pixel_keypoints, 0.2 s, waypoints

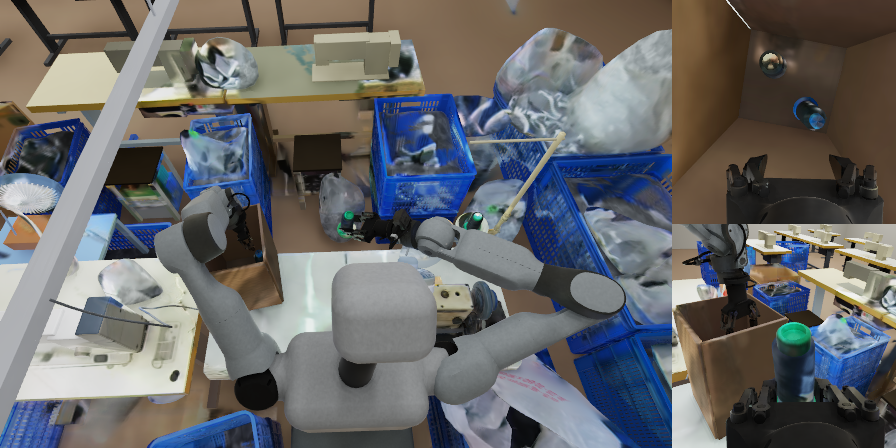R 26 0 1112, -77 -10 63, 43 -82 39, 40. L -309 62 1288, 12 46 88, -40 -79 46, 72. Camera 1421, -3 -53 -85

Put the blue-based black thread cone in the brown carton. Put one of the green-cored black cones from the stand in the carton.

R533511500499510506502503491 L404499476412505480418541475
